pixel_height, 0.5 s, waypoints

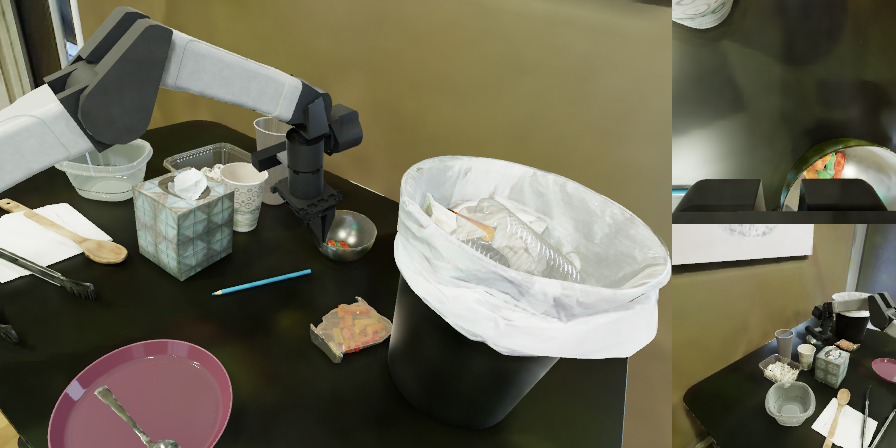R 37 417 599, 11 97 21, 77 -22 60, 2. Camera 474, 8 53 84, 99 -15 0

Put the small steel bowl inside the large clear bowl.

R319225093500500500498
